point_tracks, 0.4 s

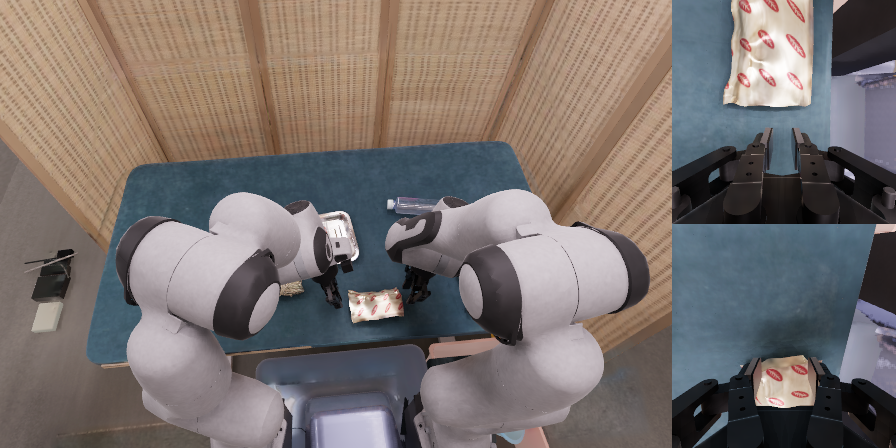R 202 187 1142, -21 71 68, 11 70 -70, 42. L 2 207 1132, 29 75 60, 10 60 -79, 18. Camera 1130, -1 -54 -84
0: (424.9, 264.0, 1.061)
1: (406.9, 282.9, 1.164)
2: (412.1, 301.4, 1.120)
10: (323.4, 269.9, 1.060)
11: (337.6, 305.0, 1.117)
12: (336.2, 294.6, 1.147)

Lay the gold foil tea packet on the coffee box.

0: (424.5, 265.4, 1.062)
1: (406.6, 284.1, 1.165)
2: (411.8, 302.6, 1.122)
10: (323.9, 270.3, 1.064)
11: (338.1, 305.4, 1.120)
12: (336.7, 295.1, 1.150)
